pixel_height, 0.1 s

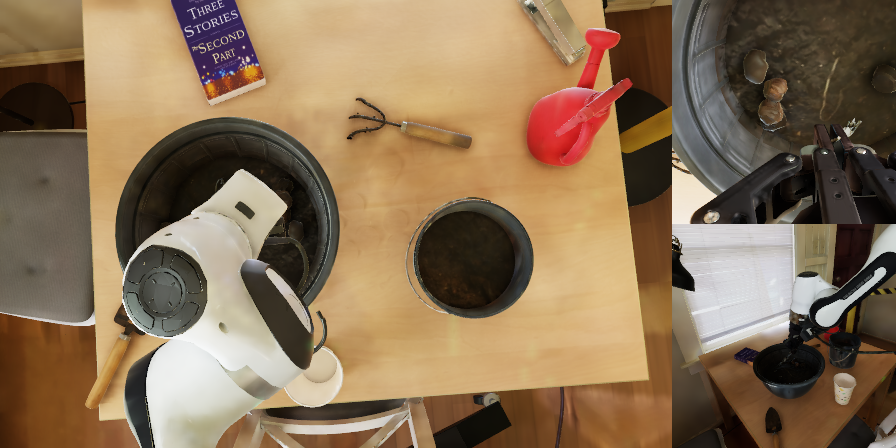R -156 764 64, -2 97 23, -100 0 -9, 7. Camera 947, -4 100 8, 100 4 0

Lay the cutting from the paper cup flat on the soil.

R245239164491499500493
